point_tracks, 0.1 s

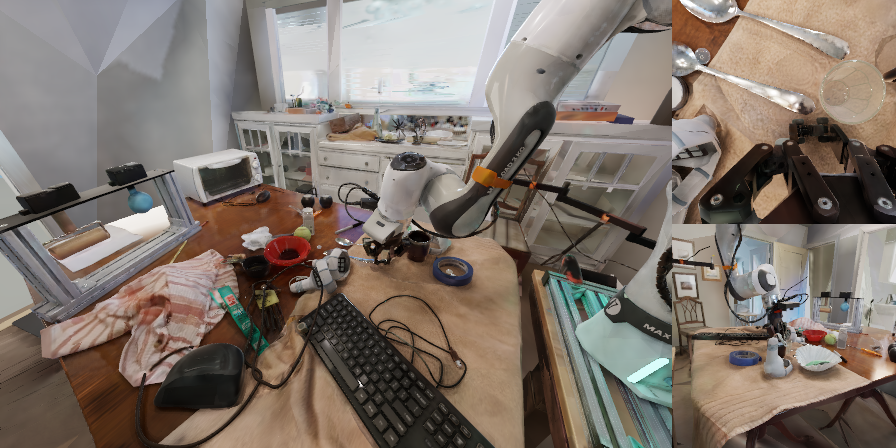R 142 112 703, -2 70 71, 100 3 0, 37. Camera 498, -2 -86 -51
0: (388.9, 234.0, 0.618)
1: (372.6, 259.6, 0.703)
2: (390.8, 260.2, 0.703)

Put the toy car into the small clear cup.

0: (388.7, 229.2, 0.605)
1: (379.7, 256.1, 0.691)
2: (386.3, 257.1, 0.688)
